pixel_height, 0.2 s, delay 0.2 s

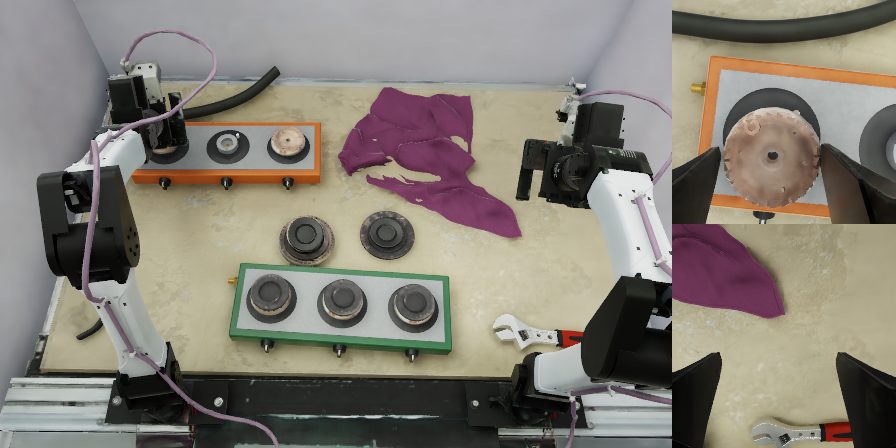R 389 799 510, 8 84 54, 99 0 -16, 87. L -346 859 693, -10 63 77, 99 0 13, 72. Camera 962, 1 87 49, 100 -1 0

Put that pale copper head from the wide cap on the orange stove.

R546195163500500500501 L162133089500500500484
